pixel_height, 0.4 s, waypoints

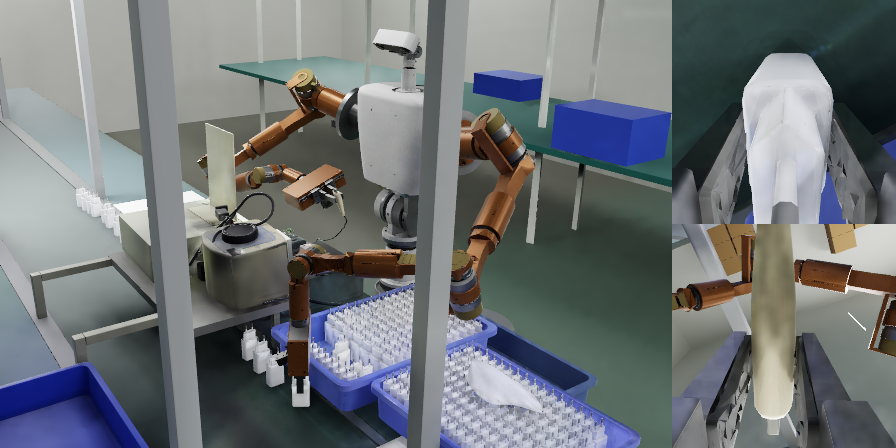R 1 581 1800, 56 0 -83, 78 -34 53, 13. L -80 887 1384, 0 100 -1, 0 1 100, 23. Camera 933, 0 34 94, 100 0 0

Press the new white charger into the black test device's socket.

R336197352500500500494 L297353128500500500491
